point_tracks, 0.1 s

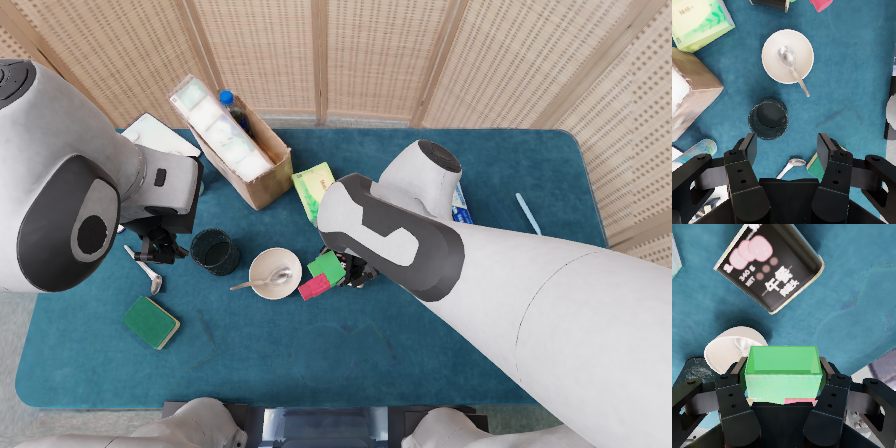R -3 84 718, -43 54 72, 51 81 -29, 57. L -241 13 567, 4 34 94, -4 94 -34, 54. Camera 855, 2 -36 -93
0: (364.0, 235.3, 0.631)
1: (324.8, 250.2, 0.730)
2: (344.5, 282.9, 0.707)
10: (141.0, 201.2, 0.455)
11: (178.1, 255.0, 0.554)
12: (186.7, 210.1, 0.580)

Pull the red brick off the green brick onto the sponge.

0: (349.8, 231.5, 0.614)
1: (317.1, 246.3, 0.714)
2: (320.8, 264.3, 0.701)
10: (173.2, 215.0, 0.498)
11: (219.4, 261.7, 0.593)
12: (224.4, 221.4, 0.619)
